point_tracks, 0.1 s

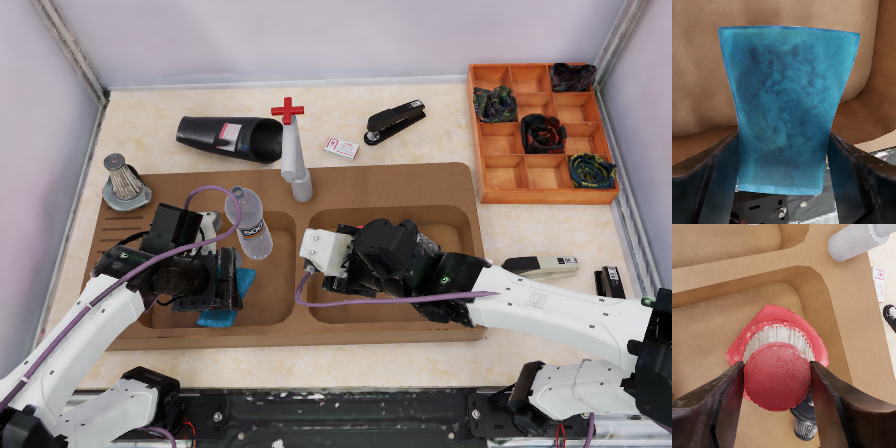R 24 54 885, -58 -16 80, 25 -97 -1, 48. L -199 134 935, 28 16 95, 96 -7 -28, 61. Camera 964, -5 -49 -87
0: (400.5, 274.4, 0.790)
1: (345.4, 277.3, 0.886)
2: (356.1, 236.8, 0.885)
10: (182.3, 300.4, 0.821)
11: (242.1, 301.3, 0.924)
12: (199.8, 302.7, 0.946)

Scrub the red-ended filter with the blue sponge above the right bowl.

0: (404.5, 274.2, 0.776)
1: (348.5, 255.5, 0.866)
2: (351.9, 240.4, 0.861)
10: (192.4, 296.9, 0.792)
11: (247.2, 294.5, 0.896)
12: (226.6, 298.1, 0.910)
